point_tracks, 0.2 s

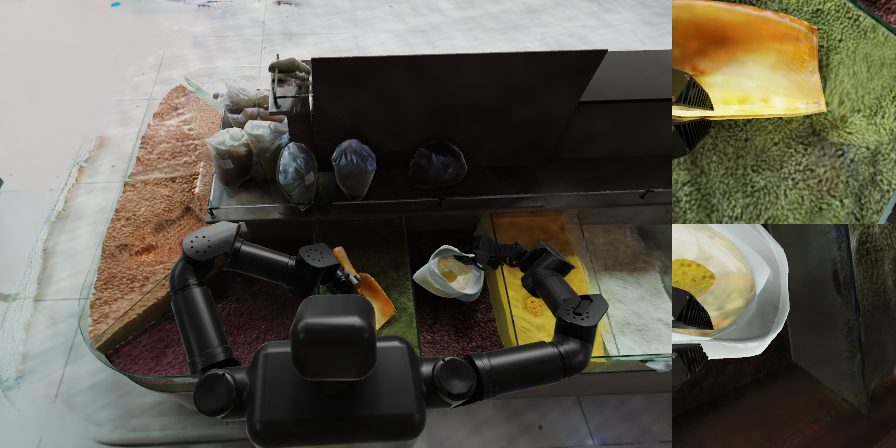R 413 105 1383, -54 7 84, 28 -92 26, 8. L 50 237 1277, 24 48 84, -79 61 -12, 4. Camera 1363, 0 -56 -83
0: (489.6, 254.8, 1.282)
1: (458.1, 259.1, 1.379)
2: (459.8, 251.1, 1.386)
10: (343.4, 286.6, 1.176)
11: (349.0, 302.7, 1.276)
12: (355.0, 297.9, 1.279)

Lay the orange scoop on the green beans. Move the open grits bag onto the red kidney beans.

0: (488.6, 255.7, 1.290)
1: (457.6, 258.8, 1.387)
2: (458.8, 253.2, 1.393)
10: (343.3, 287.7, 1.182)
11: (349.4, 303.3, 1.282)
12: (354.4, 299.3, 1.284)
